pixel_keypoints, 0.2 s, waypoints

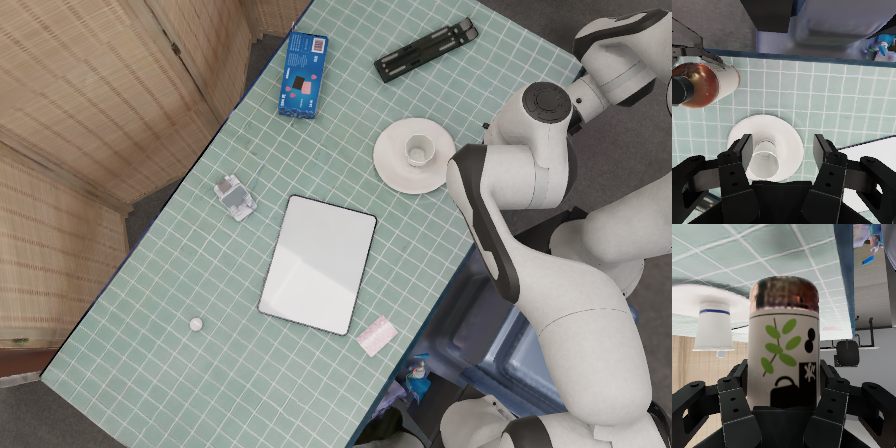R 399 -164 1302, -78 58 25, 55 82 -18, 56. L 293 -110 1124, -1 19 98, -50 85 -17, 55. Camera 1371, 0 -17 -99

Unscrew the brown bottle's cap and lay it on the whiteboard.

R715337510665376506674394513 L668377505642429506660382504
